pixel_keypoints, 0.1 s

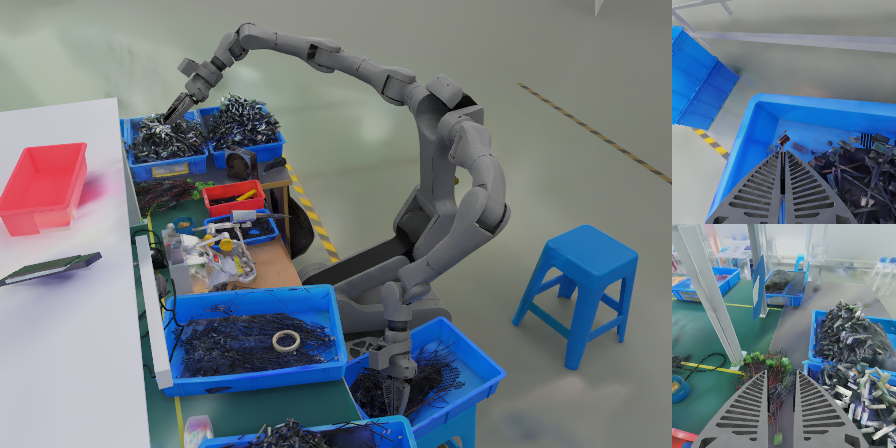R -573 -361 2032, -67 74 4, -50 -49 71, 34. L 160 522 1596, -2 100 2, -69 -3 72, 2. Camera 1111, 0 -83 -56

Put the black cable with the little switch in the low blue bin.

R358305500337347502332341498 L560723501554786504564791498
